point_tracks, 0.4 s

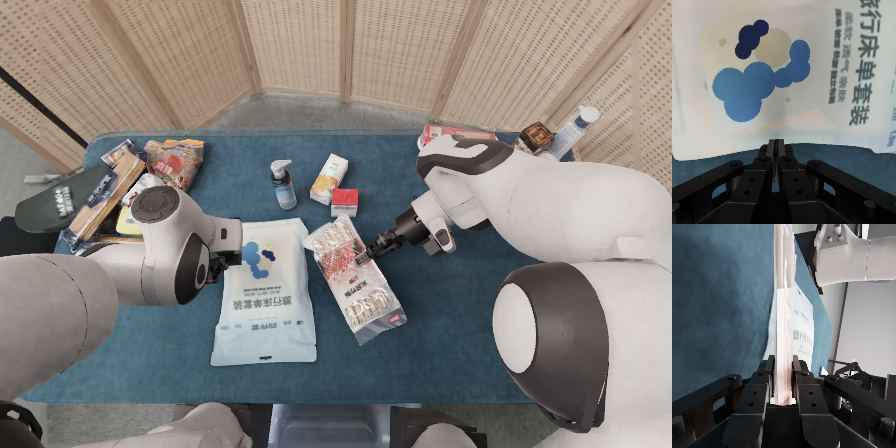R 63 79 806, -78 56 27, -41 -13 -91, 13. L -262 92 832, 1 37 93, 8 92 -37, 1. Camera 888, -1 -37 -93
0: (408.9, 229.3, 0.774)
1: (366.5, 259.8, 0.821)
2: (361.6, 259.2, 0.791)
10: (204.4, 247.6, 0.720)
11: (222.2, 268.4, 0.828)
12: (222.5, 259.5, 0.835)

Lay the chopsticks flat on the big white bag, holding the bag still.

0: (384.4, 236.2, 0.773)
1: (339.9, 261.6, 0.818)
2: (336.1, 260.8, 0.800)
10: (208.1, 251.0, 0.741)
11: (225.0, 270.5, 0.848)
12: (225.3, 262.3, 0.856)
